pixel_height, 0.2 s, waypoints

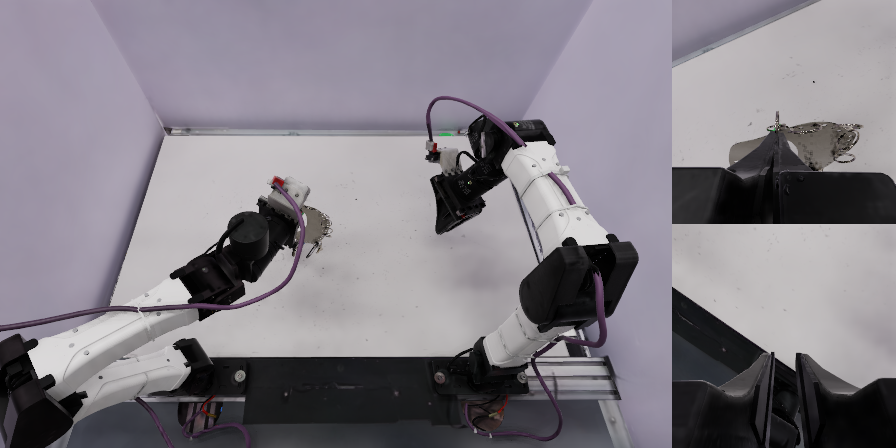R 232 645 387, -42 91 3, 82 36 45, 15. L -76 589 394, 42 18 89, 88 15 -44, 1. Camera 854, 0 86 52, 100 0 0

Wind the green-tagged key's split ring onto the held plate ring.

R443225209500500500501 L295195260492494494499
